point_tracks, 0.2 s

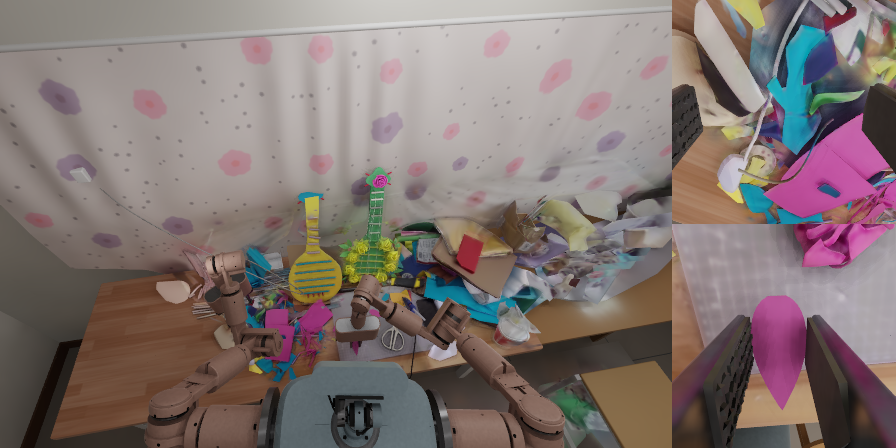R 72 449 1205, 0 64 77, 100 -7 6, 25. L -370 319 1220, 1 60 80, 75 -53 40, 82. Camera 1279, 0 -64 -77
0: (356.8, 331.1, 1.113)
1: (349.3, 343.7, 1.204)
2: (361.1, 342.7, 1.207)
10: (230.4, 294.1, 1.125)
11: (250.4, 299.2, 1.240)
12: (227.2, 316.3, 1.200)

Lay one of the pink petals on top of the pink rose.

0: (357.5, 331.1, 1.115)
1: (350.7, 343.4, 1.207)
2: (360.8, 342.5, 1.209)
